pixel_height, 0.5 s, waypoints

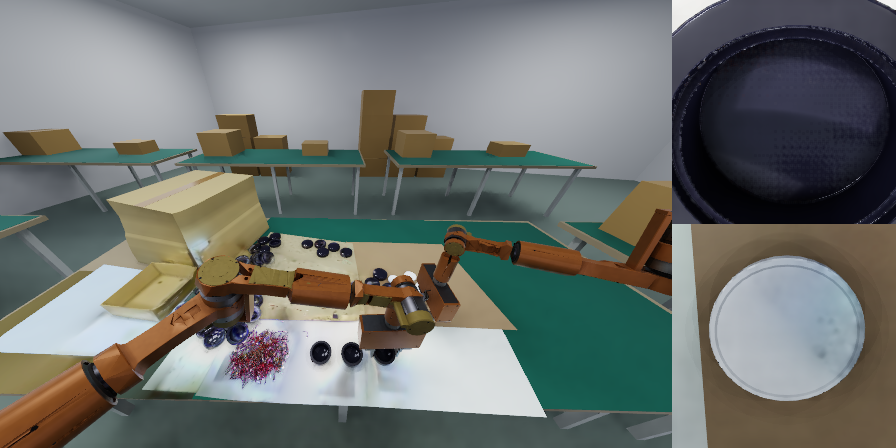R 309 598 380, 0 100 0, 0 0 100, 60. L 138 596 254, 0 100 -1, 100 0 3, 62. Base. Camera 635, 0 54 84, 100 0 0

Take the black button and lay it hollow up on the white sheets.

R425315015500500500497 L383355022500500500497 B500500500
